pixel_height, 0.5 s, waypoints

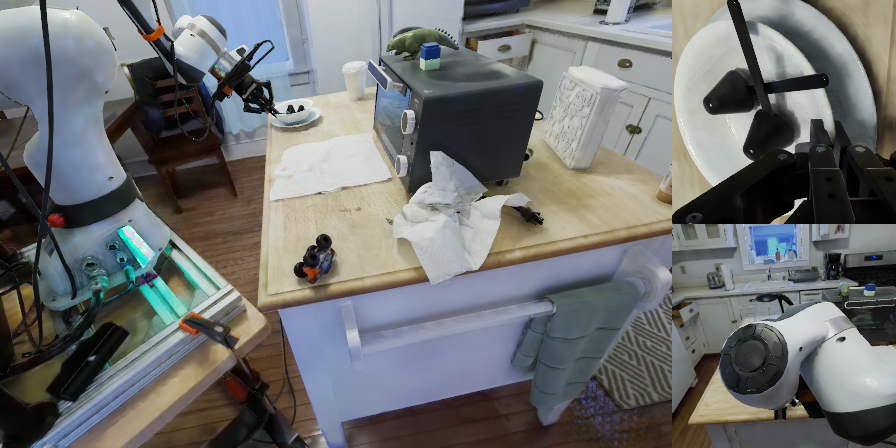R -241 348 1075, 60 80 5, -80 60 -8, 6. Camera 390, -7 61 79, 99 11 0

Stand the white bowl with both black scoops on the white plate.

R275113041500499500516
